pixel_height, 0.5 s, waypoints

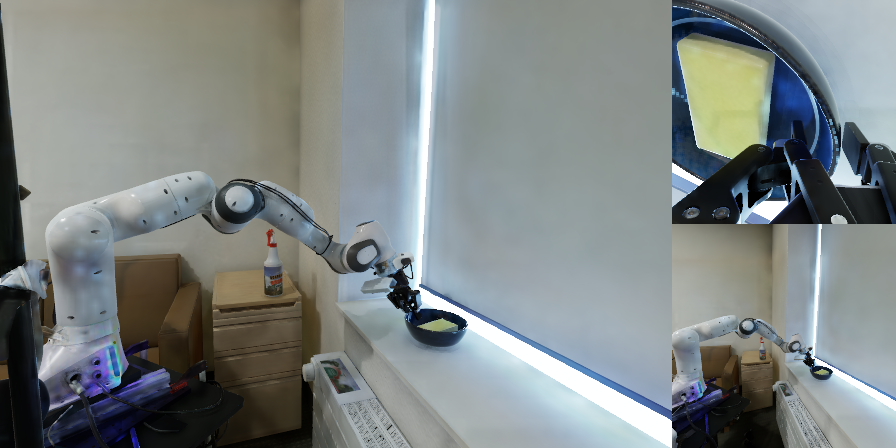R 262 428 1046, 48 88 -2, -53 31 79, 35. Camera 528, 0 12 99, 100 -2 0

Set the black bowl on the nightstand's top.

R414315099503499500465
